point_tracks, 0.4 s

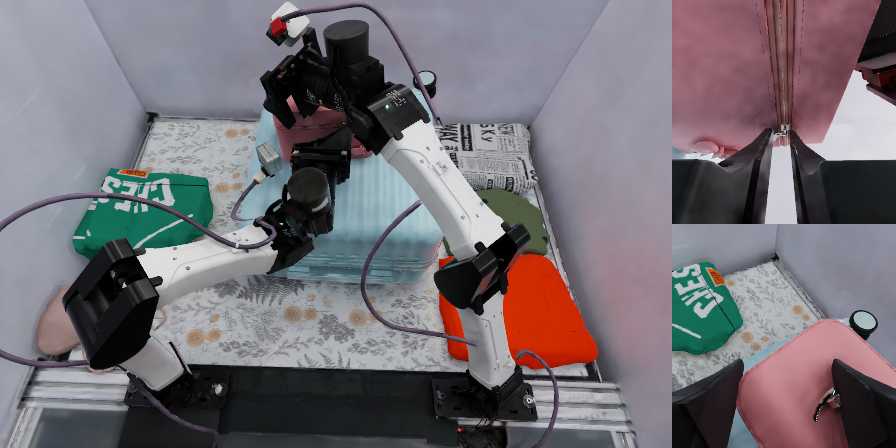R -97 -236 666, -77 -39 50, 57 -77 29, 74. L 14 -166 688, 6 -90 44, 0 -44 -90, 15. Camera 847, 1 -51 -86
0: (333.0, 105.6, 0.607)
1: (263.6, 107.6, 0.653)
2: (296.6, 72.1, 0.680)
10: (339.9, 189.0, 0.636)
11: (343.9, 125.6, 0.672)
12: (343.6, 138.5, 0.704)

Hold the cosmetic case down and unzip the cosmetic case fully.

0: (334.9, 105.3, 0.620)
1: (274.3, 100.0, 0.673)
2: (292.7, 80.9, 0.690)
10: (339.7, 188.8, 0.636)
11: (343.8, 122.6, 0.665)
12: (343.4, 140.9, 0.711)
